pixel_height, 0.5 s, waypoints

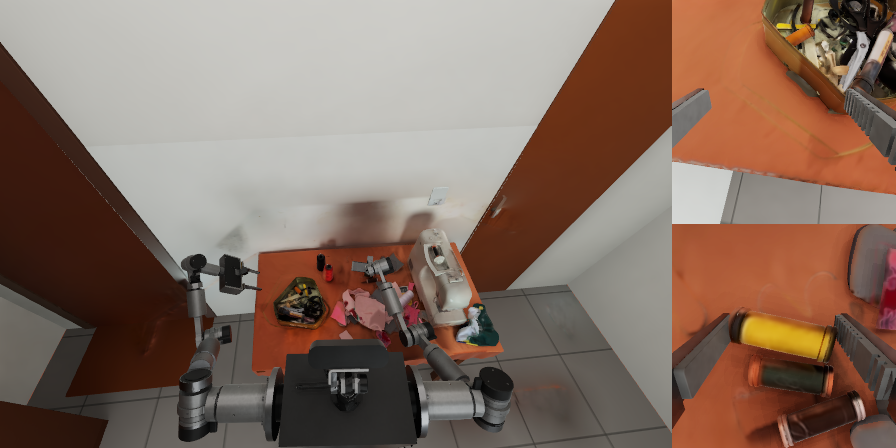R 177 1225 756, 10 82 56, 99 -1 -16, 59. L -343 1122 617, 66 73 18, 27 0 -96, 79. Camera 1274, 1 76 65, 100 -1 0

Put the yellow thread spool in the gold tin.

R339281105519467503484 L258281152500500500501
